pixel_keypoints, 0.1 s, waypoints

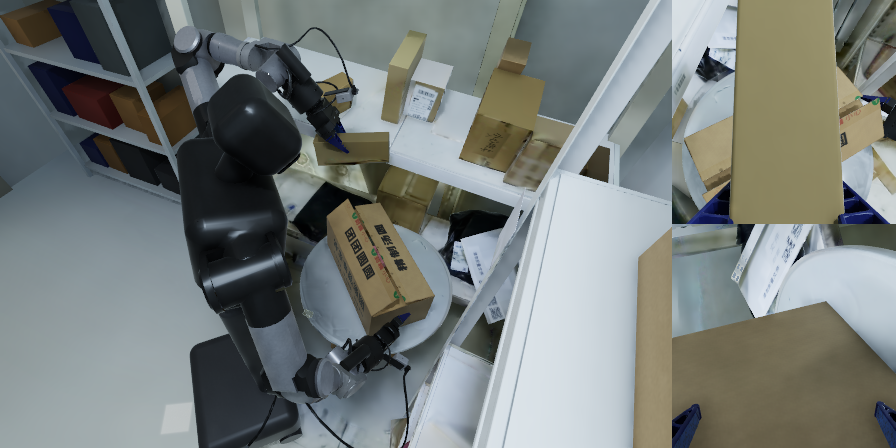R 218 334 1202, 72 -24 65, -34 70 63, 103. L 35 -227 1044, 68 62 40, -16 66 -74, 49. Camera 1228, 0 -65 -76

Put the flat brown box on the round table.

R542672500573634500557662500 L489356518515408525517401494
